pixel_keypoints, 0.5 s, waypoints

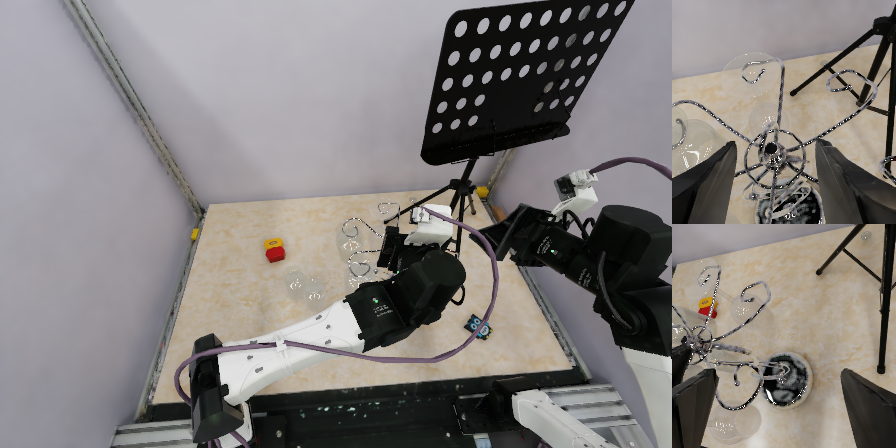R 304 21 550, -33 -47 82, 90 10 43, 86. L 140 27 580, 9 -71 70, 99 10 -3, 56. Camera 845, -2 -64 -77

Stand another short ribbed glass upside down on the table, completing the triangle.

R716574500 L570597486584519483543515484
